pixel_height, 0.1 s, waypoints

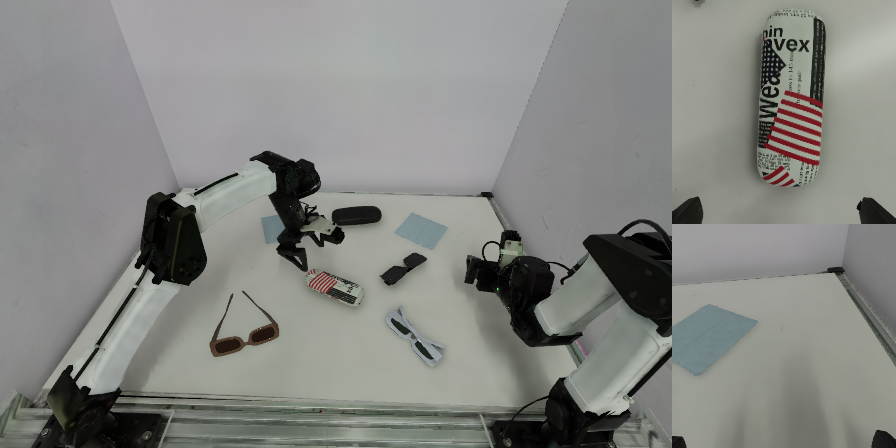R 390 594 545, 6 31 95, 99 7 -9, 95. L -52 578 552, 36 92 -16, -41 1 -91, 84. Camera 679, 1 66 76, 100 -1 0

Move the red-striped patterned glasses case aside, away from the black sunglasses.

R489262085 L313256103496502499499
